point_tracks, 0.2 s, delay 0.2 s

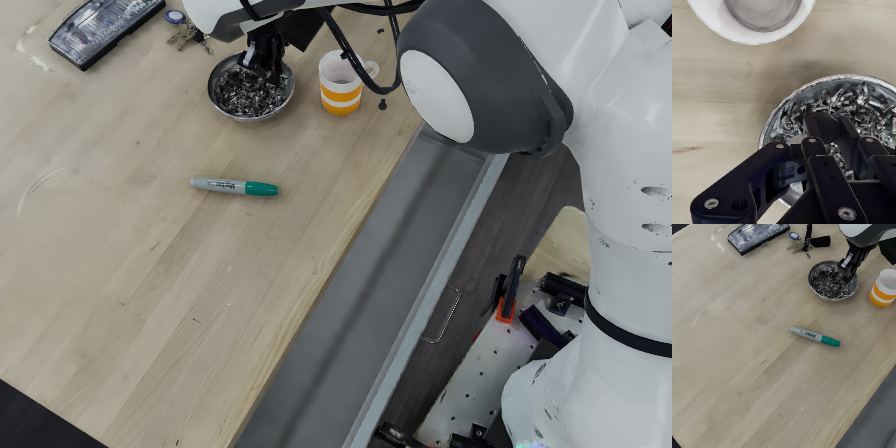R -101 -244 969, 1 45 89, -46 79 -40, 20. Camera 819, 0 -46 -89
0: (264.6, 15.1, 0.862)
1: (279.3, 63.3, 0.977)
2: (266.8, 80.7, 0.961)

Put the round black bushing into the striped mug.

0: (300.4, -23.7, 0.800)
1: (307.7, 37.2, 0.911)
2: (301.8, 46.5, 0.903)
